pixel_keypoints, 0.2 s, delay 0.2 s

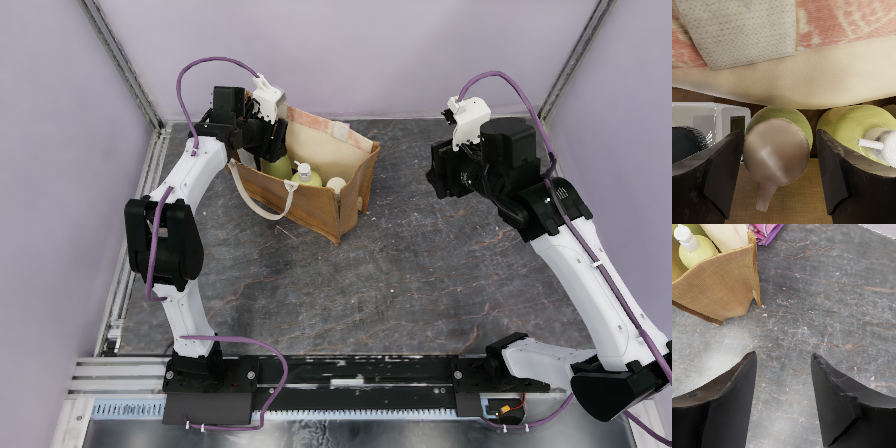R 196 -100 785, -36 -42 83, 90 -38 20, 43. L -151 -193 1031, 46 -23 86, 82 49 -30, 60. Camera 979, -2 -50 -87

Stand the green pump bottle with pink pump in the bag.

R647454500590429499620409501 L382354374436362384405337388
